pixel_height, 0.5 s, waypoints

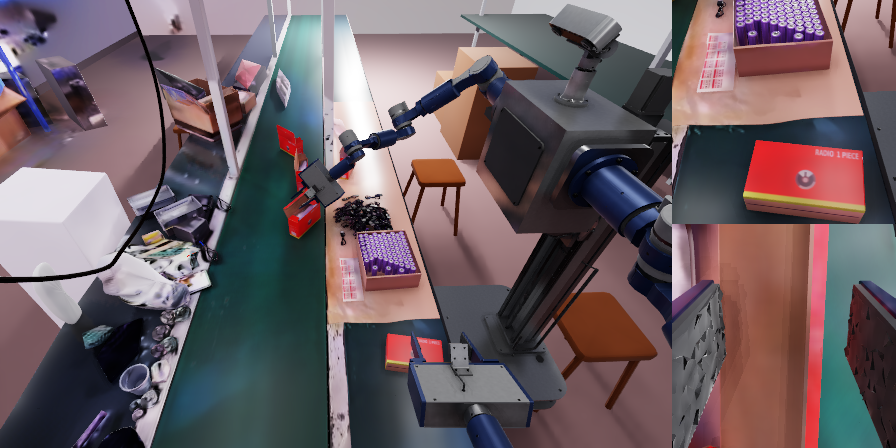R -139 767 998, -69 71 14, -62 -69 38, 39. L 194 579 323, 0 45 89, 100 1 0, 86. Camera 887, 0 66 75, 100 0 0

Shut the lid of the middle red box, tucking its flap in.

R298202111471502458501 L439342308500499499500
